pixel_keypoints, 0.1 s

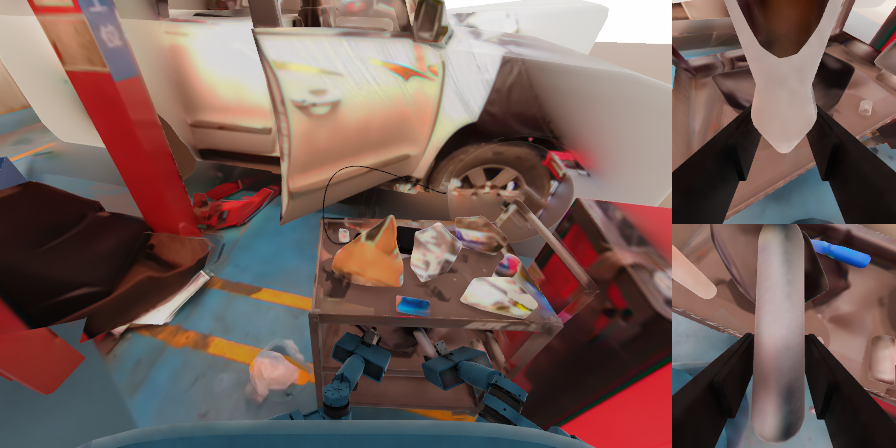R 289 395 812, -15 26 95, 94 -25 22, 35. L 114 358 856, 38 -1 92, 89 29 -36, 34. Base. Camera 1398, 1 -77 -63

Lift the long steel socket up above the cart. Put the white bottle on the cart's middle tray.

R620713500594701505600697495 L522701518536679523530675508
